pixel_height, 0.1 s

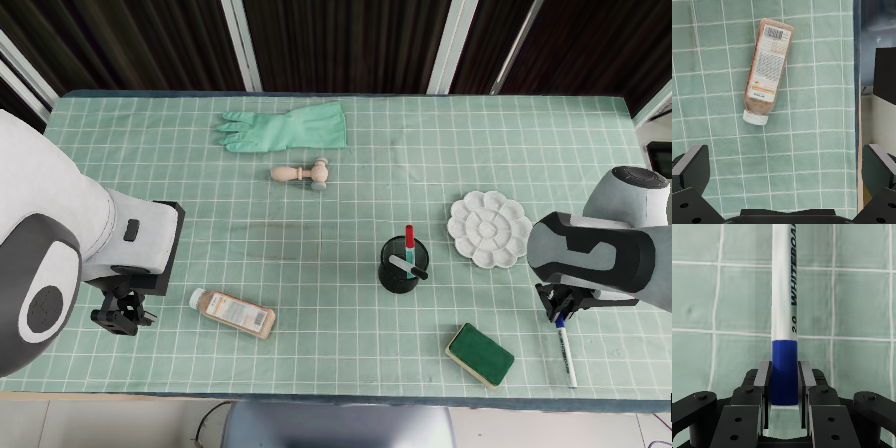R 410 840 189, 0 93 -37, -100 -1 -2, 14. L -241 550 165, 3 100 1, -9 1 -100, 85. Camera 873, -1 91 41, 100 2 0

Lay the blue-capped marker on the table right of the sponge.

R560314026499501499486
